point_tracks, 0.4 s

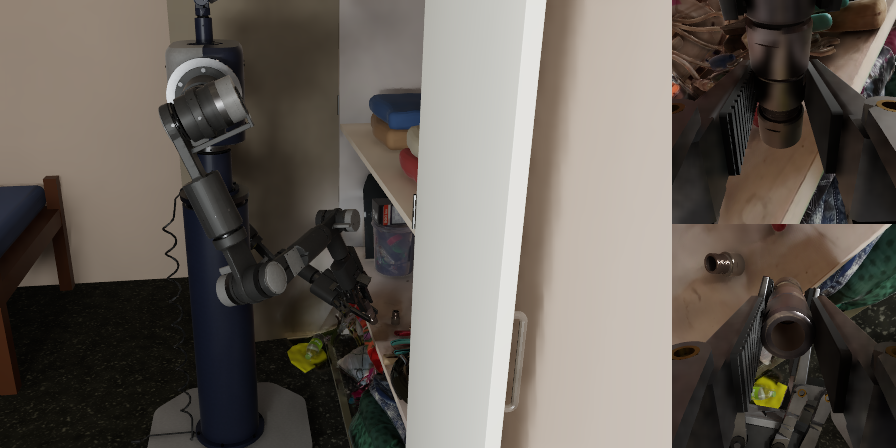R 84 226 1892, 34 70 62, -47 70 -54, 25. L 98 261 1925, 77 47 -43, -63 66 -40, 25. Camera 977, 0 -94 -34
0: (351.4, 275.9, 1.817)
1: (368.8, 297.4, 1.904)
2: (361.8, 309.6, 1.880)
10: (337.9, 292.6, 1.977)
11: (365.1, 319.5, 1.916)
12: (374.5, 308.5, 1.934)

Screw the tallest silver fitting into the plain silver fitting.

0: (350.8, 275.9, 1.817)
1: (367.0, 299.9, 1.898)
2: (362.3, 307.0, 1.885)
10: (338.7, 292.1, 1.976)
11: (367.7, 316.9, 1.918)
12: (373.6, 310.0, 1.930)
